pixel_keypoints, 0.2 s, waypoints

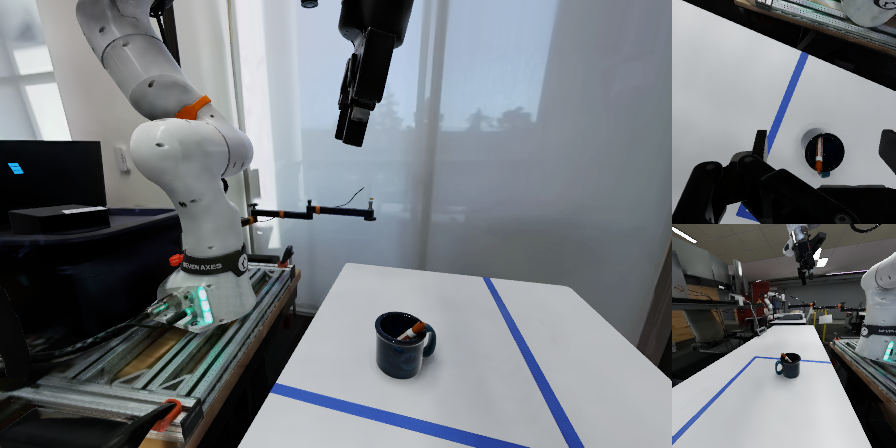R 13 -102 343, -22 92 32, -10 -35 93, 88. Camera 452, 0 -96 -27

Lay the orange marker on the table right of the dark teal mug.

R542233509
